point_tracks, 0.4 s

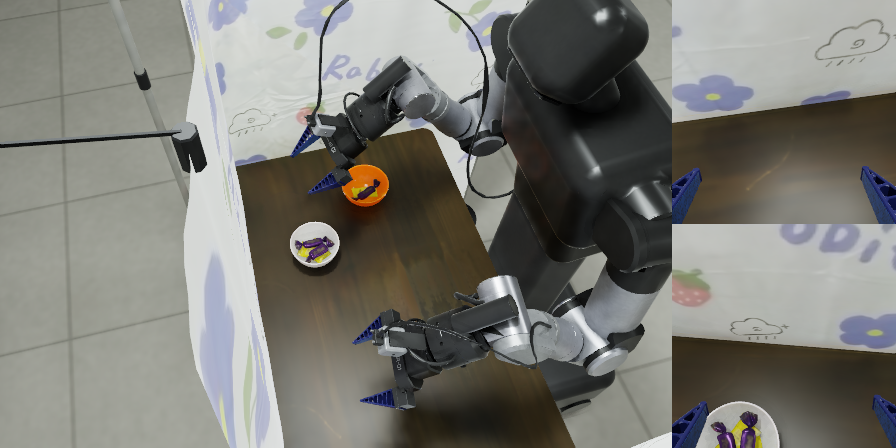R -70 -110 1290, -77 56 30, -38 -79 48, 103. L 45 258 1071, -82 37 44, -11 -85 51, 103. Camera 1282, 0 -53 -85
0: (346.7, 138.0, 1.254)
1: (313.5, 194.2, 1.261)
2: (292.8, 150.9, 1.320)
10: (421.1, 351.0, 1.019)
11: (356.8, 336.8, 1.103)
12: (366.0, 405.0, 1.040)

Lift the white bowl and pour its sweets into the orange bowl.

0: (356.3, 141.3, 1.290)
1: (317.1, 184.0, 1.312)
2: (308.3, 161.5, 1.347)
10: (415.2, 334.4, 1.052)
11: (355.4, 334.7, 1.123)
12: (359.8, 370.0, 1.091)
